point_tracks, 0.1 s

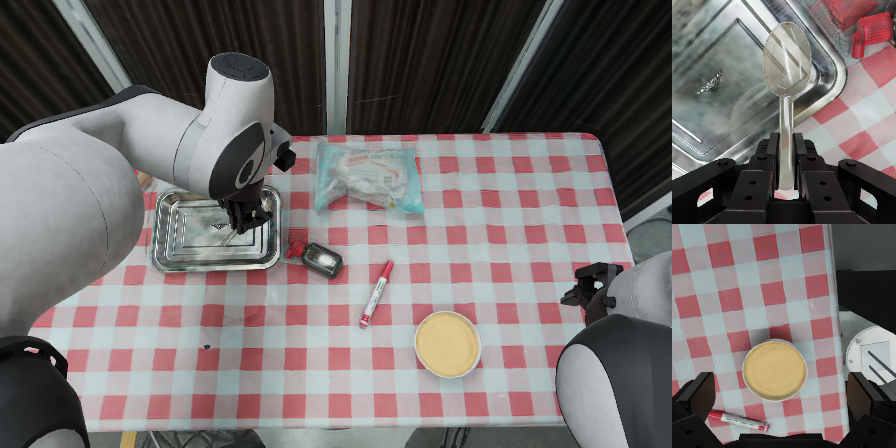R 293 142 573, -1 38 93, -15 91 -38, 85. L -171 -2 814, -17 57 80, 78 58 -24, 8. Camera 882, 0 -38 -93
0: (629.8, 319.7, 0.462)
1: (569.7, 296.7, 0.593)
2: (573.5, 381.7, 0.554)
10: (239.8, 178.7, 0.717)
11: (245.3, 227.4, 0.810)
12: (233.7, 218.1, 0.817)

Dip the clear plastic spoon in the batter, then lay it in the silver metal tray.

10: (218.7, 182.4, 0.733)
11: (227.5, 224.9, 0.832)
12: (219.9, 218.1, 0.837)
